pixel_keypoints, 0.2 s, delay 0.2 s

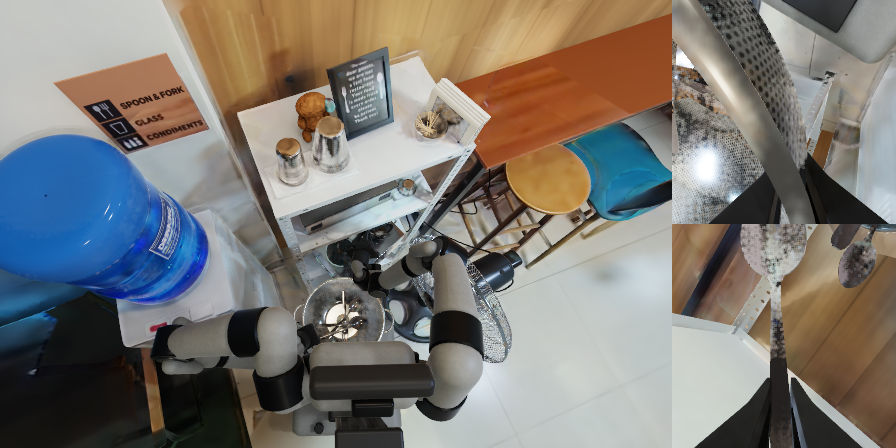R 106 28 1171, 23 -79 57, -83 14 54, 11. L -85 372 1159, 25 5 97, -84 50 20, 12. Camera 680, 1 -36 -93

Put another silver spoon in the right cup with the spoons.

R524532554526494568521497560 L463677500473664499477660501
